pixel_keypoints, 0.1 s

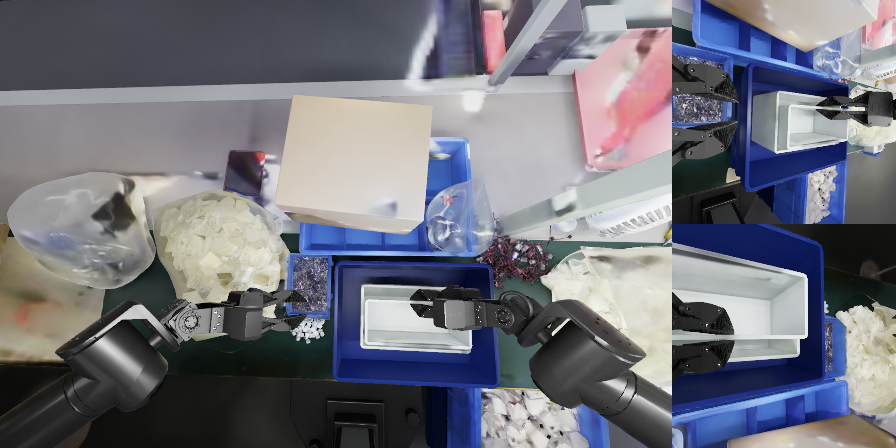R 191 190 701, -47 14 87, 3 -98 17, 5. L -76 189 642, 72 14 68, -2 98 -18, 24. Camera 920, -7 -18 -98

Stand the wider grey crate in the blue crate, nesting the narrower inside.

R615624527577621524576611522 L418631500466643499467609501
